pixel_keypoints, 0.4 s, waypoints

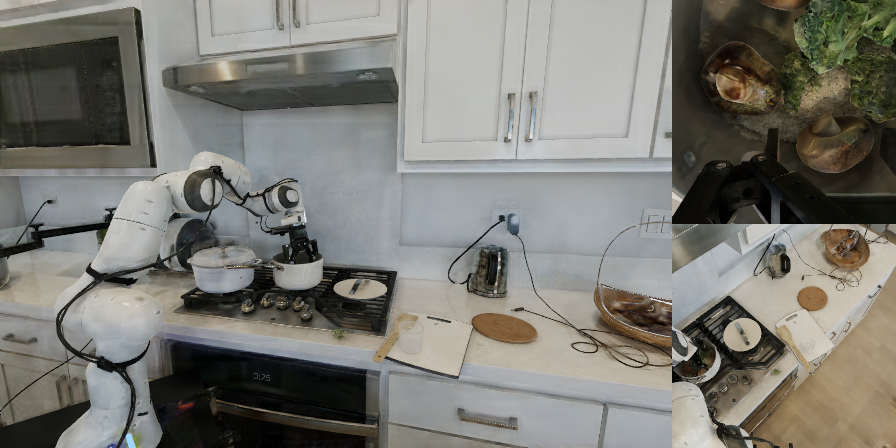R -125 169 1270, 16 99 -3, 82 -12 56, 70. Camera 515, -1 -98 -18

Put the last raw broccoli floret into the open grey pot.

R462490474459539476475534470
